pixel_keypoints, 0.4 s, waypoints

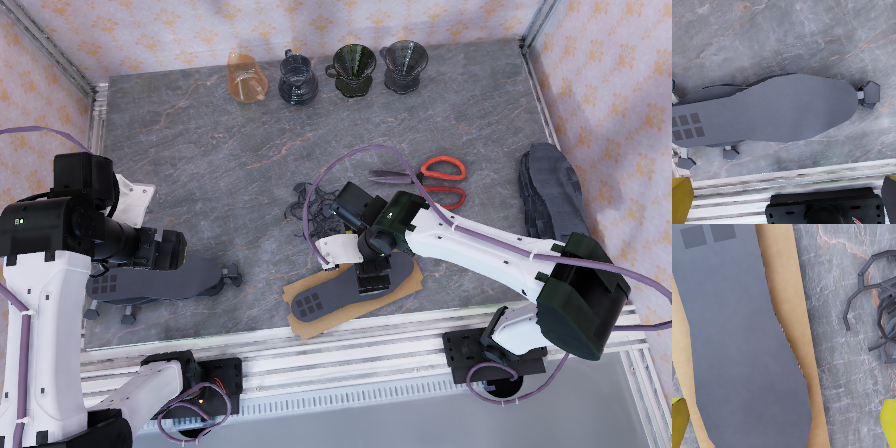R 45 72 809, -23 36 90, -20 -93 32, 92. L -321 43 679, -5 17 99, 100 9 3, 92. Camera 878, -2 -33 -94

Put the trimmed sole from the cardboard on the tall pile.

R514557483522622489502541492 L225539440308542456232548447
